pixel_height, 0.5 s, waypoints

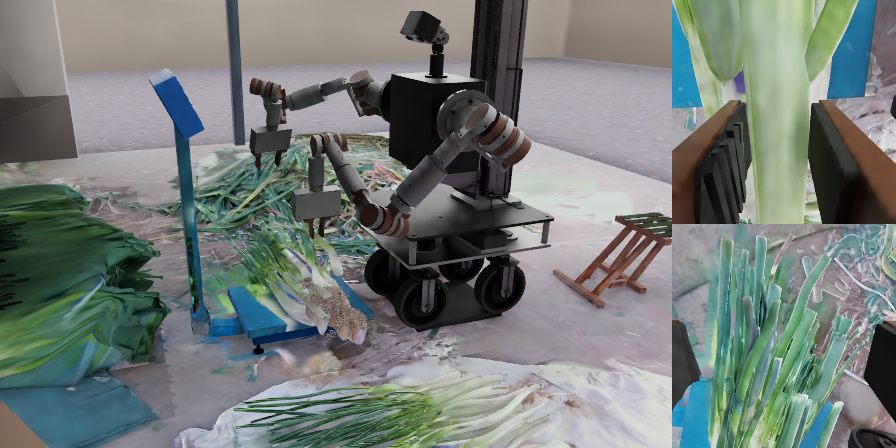R -253 540 2138, -17 95 25, 83 0 56, 72. L -60 658 1719, -1 100 6, 94 -1 33, 24. Camera 1024, 0 34 94, 100 0 0

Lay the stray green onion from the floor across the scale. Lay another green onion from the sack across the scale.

R268163484500500500499 L316258274499501500476
